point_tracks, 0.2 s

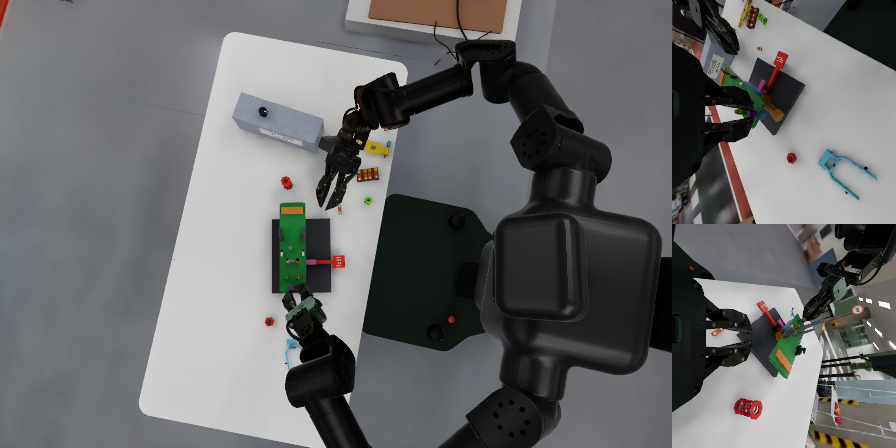R -31 -53 1129, -37 84 38, -79 -51 35, 15. L -114 177 1059, -31 -30 90, -79 61 -7, 14. Camera 1193, 1 -11 -99
0: (341.0, 167.5, 1.083)
1: (330.0, 208.3, 1.123)
2: (320.4, 202.3, 1.135)
10: (304.2, 312.9, 0.951)
11: (288.4, 294.1, 1.058)
12: (298.5, 286.4, 1.060)

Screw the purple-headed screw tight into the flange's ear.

0: (341.1, 167.5, 1.083)
1: (330.0, 208.3, 1.123)
2: (320.5, 202.3, 1.136)
10: (302.8, 313.9, 0.951)
11: (290.3, 292.3, 1.059)
12: (296.6, 288.1, 1.060)
